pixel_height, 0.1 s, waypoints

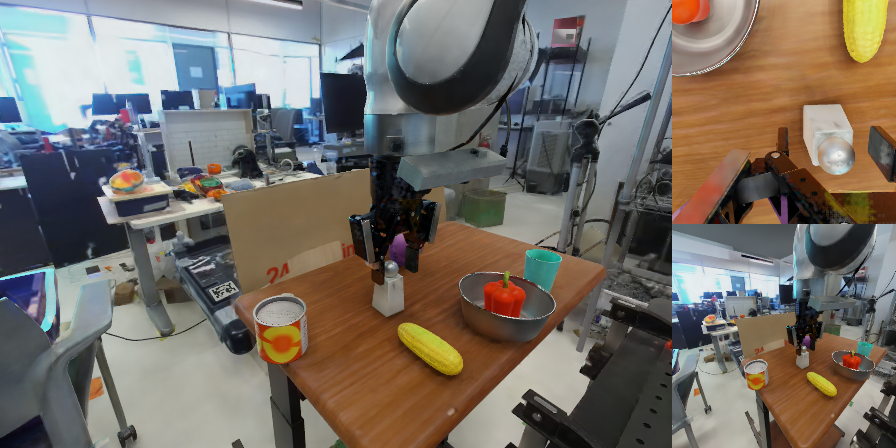R 83 228 421, 2 100 -2, -85 1 -53, 60. Camera 293, 0 34 94, 100 1 0

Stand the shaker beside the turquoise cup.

R390280049502501502501
